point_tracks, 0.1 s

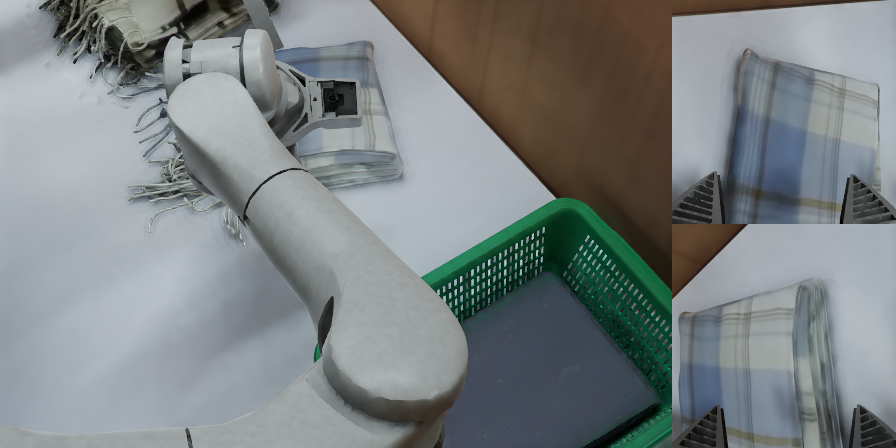R -45 -95 1196, 13 8 99, 7 99 -9, 87. L -85 -240 1288, 37 74 56, 20 52 -83, 86. Camera 1079, 0 -52 -85
0: (275.9, 120.7, 1.077)
1: (293.0, 92.4, 1.201)
2: (299.1, 186.3, 1.191)
10: (223.5, -63.4, 1.221)
11: (272.4, 42.2, 1.244)
12: (259.5, 9.6, 1.332)

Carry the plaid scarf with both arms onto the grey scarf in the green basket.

0: (277.9, 118.2, 1.076)
1: (295.5, 90.1, 1.199)
2: (301.5, 183.6, 1.190)
10: (225.0, -67.3, 1.219)
11: (274.7, 38.1, 1.243)
12: (261.9, 5.7, 1.330)
